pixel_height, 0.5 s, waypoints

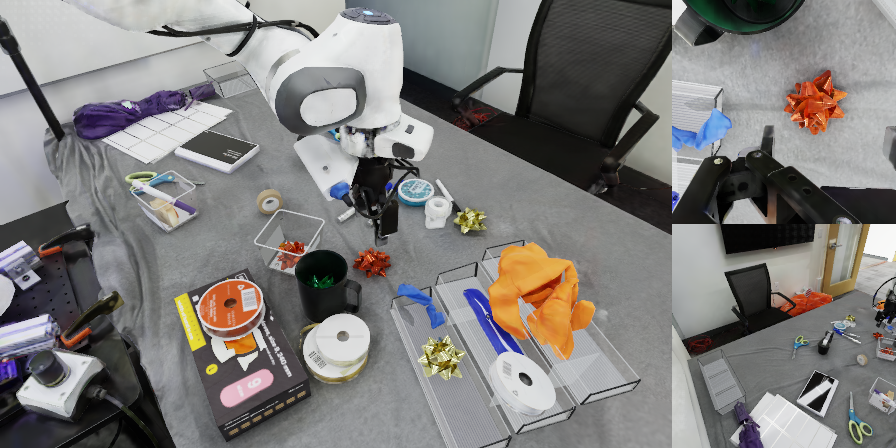R 33 506 543, 1 100 -1, -36 1 93, 80. Camera 609, -4 67 74, 100 5 0

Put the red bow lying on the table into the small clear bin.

R375231095501497502501
